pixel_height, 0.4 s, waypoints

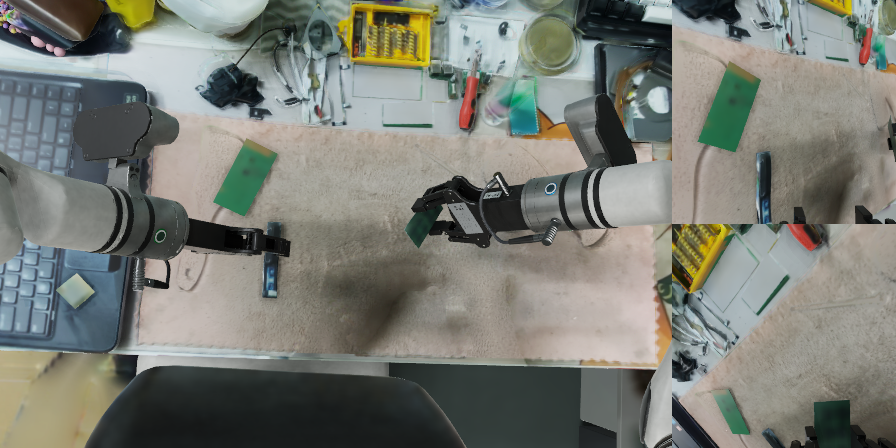R 196 770 110, -58 81 3, 60 46 -66, 31. L -5 745 69, 62 78 -3, 78 -62 -6, 45. Camera 862, 10 99 13, 99 -10 0

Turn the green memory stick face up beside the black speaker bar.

R368214118524478542494 L245235150496497460501
